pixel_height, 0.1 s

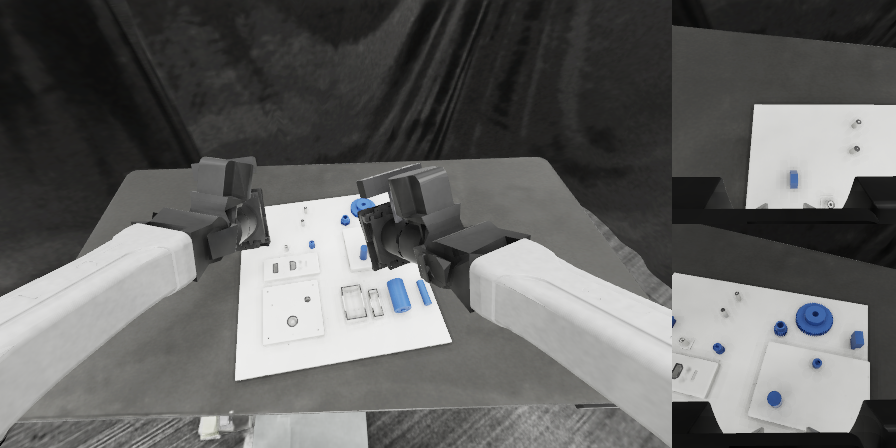R 74 450 280, -28 69 67, 93 1 38, 36. L -171 460 322, -11 69 71, 99 -1 16, 30. Camera 544, -2 79 61, 100 2 0

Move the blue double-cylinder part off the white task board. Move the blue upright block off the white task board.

R375255075498497498501 L260241063497498501499
